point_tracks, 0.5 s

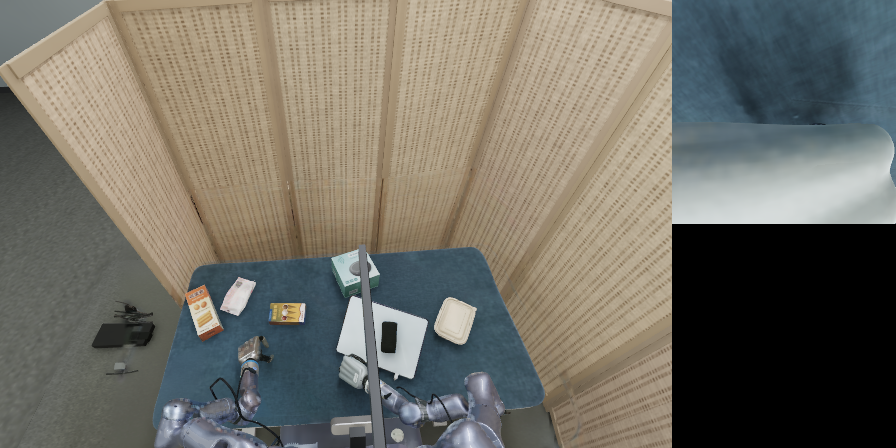R 74 539 1203, 14 53 84, -93 -23 30, 40, tips -26 93 119, -42 128 139, -45 75 100, -54 73 77, -71 74 70. L -254 484 1242, 58 32 74, -48 -60 64, 37, tips -2 93 119, 15 125 148, 22 79 88, 35 79 70, 53 83 64. Camera 1276, -3 -68 -74
0: (352.8, 365.0, 1.103)
1: (363.8, 373.5, 1.194)
2: (348.4, 367.6, 1.212)
3: (-0.026, 0.093, 0.119)
4: (-0.042, 0.128, 0.139)
5: (-0.045, 0.075, 0.100)
6: (-0.054, 0.073, 0.077)
7: (-0.071, 0.074, 0.070)
10: (244.1, 350.3, 1.153)
11: (266.5, 345.2, 1.260)
12: (271.8, 357.8, 1.224)
13: (-0.002, 0.093, 0.119)
14: (0.015, 0.125, 0.148)
15: (0.022, 0.079, 0.088)
16: (0.035, 0.079, 0.070)
17: (0.053, 0.083, 0.064)

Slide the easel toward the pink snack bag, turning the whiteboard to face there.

0: (354.7, 359.6, 1.117)
1: (365.2, 367.9, 1.210)
2: (350.6, 362.5, 1.227)
10: (244.0, 350.3, 1.153)
11: (266.5, 345.4, 1.260)
12: (271.6, 357.8, 1.224)
14: (0.015, 0.126, 0.148)
